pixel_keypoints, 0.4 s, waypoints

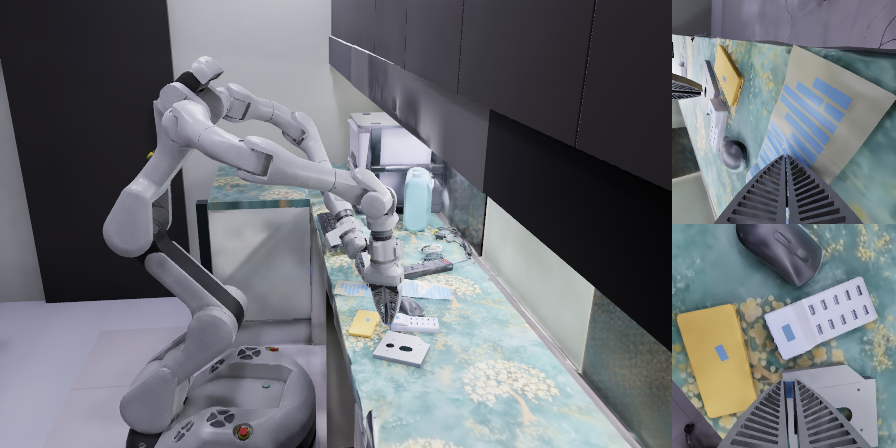R 143 259 1623, 10 94 32, 88 7 -47, 8. L 110 190 1917, 32 83 -46, -25 54 80, 0. Camera 854, 0 -94 -34

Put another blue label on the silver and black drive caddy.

R554594482554654481561657483 L521541500533590499535586499
